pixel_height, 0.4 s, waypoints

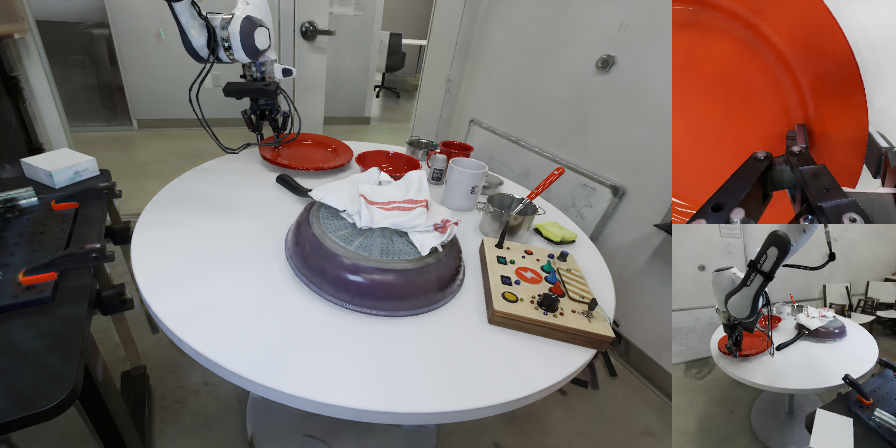R -163 332 962, 9 100 -2, -97 10 23, 42. Camera 365, 4 52 86, 100 -7 0

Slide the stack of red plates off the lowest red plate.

R259135053499499501458
